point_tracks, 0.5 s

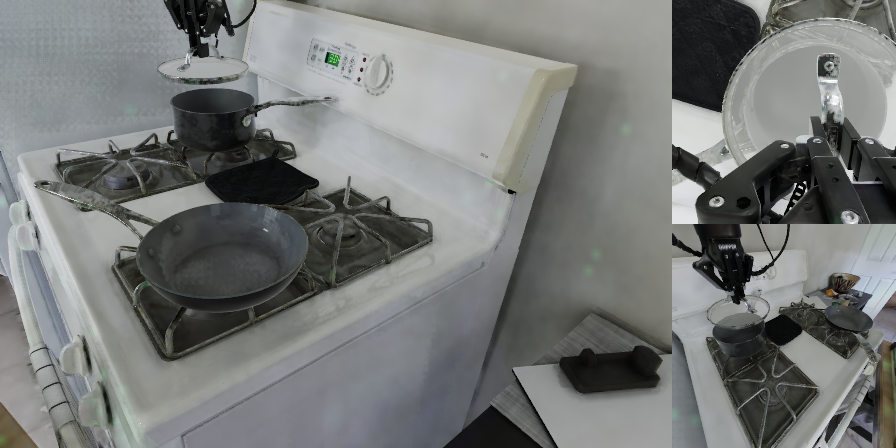R -253 -325 852, -4 85 53, -84 -31 44, 16. Camera 412, 5 -85 -53
0: (191.2, -24.0, 0.788)
1: (206.7, 50.6, 0.845)
2: (192.8, 47.8, 0.860)

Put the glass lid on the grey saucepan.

0: (195.4, -23.5, 0.798)
1: (206.2, 49.8, 0.857)
2: (198.5, 48.1, 0.866)
